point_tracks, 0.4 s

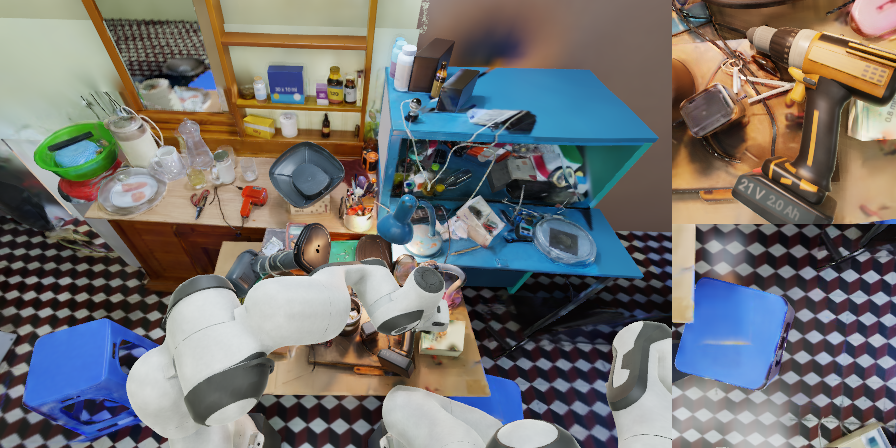R 678 383 738, -2 64 77, 100 -2 4, 23. L 194 293 932, -2 62 79, 99 10 -5, 45. Camera 1149, 2 -63 -78
0: (683.4, 380.6, 0.645)
1: (629.6, 395.5, 0.737)
2: (648.1, 394.7, 0.739)
10: (413.3, 310.0, 0.838)
11: (416.1, 328.7, 0.931)
12: (392.9, 326.0, 0.934)

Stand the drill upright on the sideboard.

0: (683.3, 380.6, 0.645)
1: (629.3, 395.6, 0.737)
2: (648.3, 394.7, 0.739)
10: (428.2, 320.6, 0.874)
11: (429.7, 340.0, 0.962)
12: (407.2, 334.2, 0.971)
